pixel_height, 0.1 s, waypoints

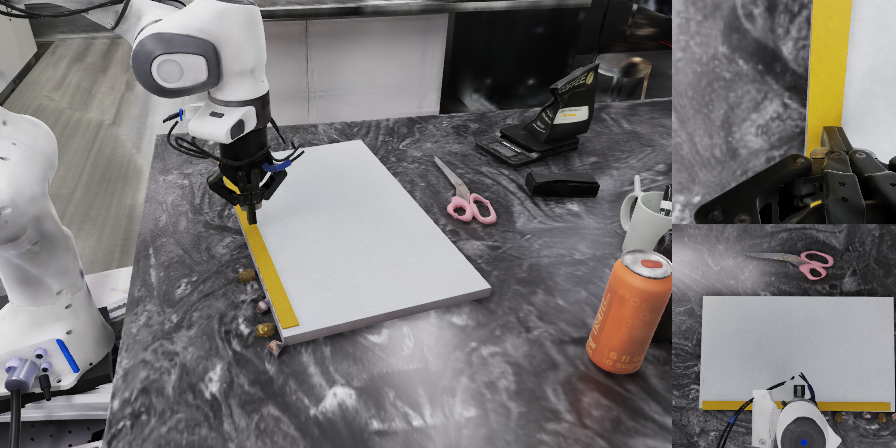R -140 506 790, 1 100 1, 94 -1 33, 0. Camera 553, 0 55 83, 100 0 0

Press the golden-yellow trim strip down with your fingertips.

R253221036500500500500
